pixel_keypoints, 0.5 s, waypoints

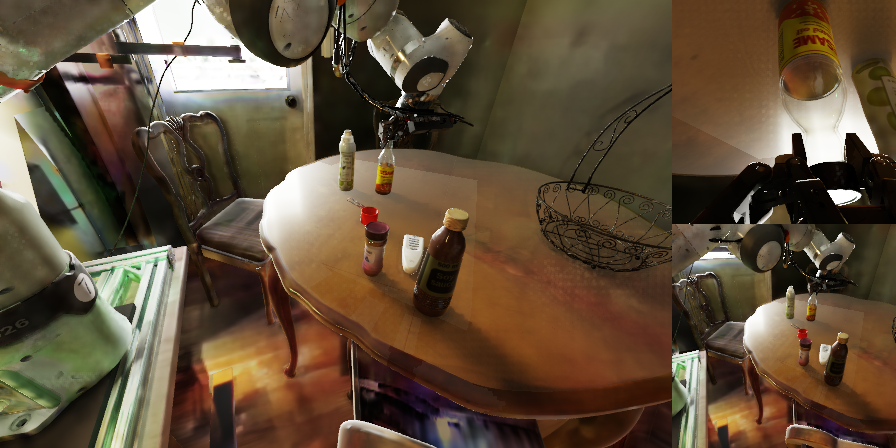R 168 -258 834, -27 44 86, -90 21 -39, 35. Camera 414, 1 -83 -55

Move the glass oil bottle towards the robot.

R572335500556380493551381509
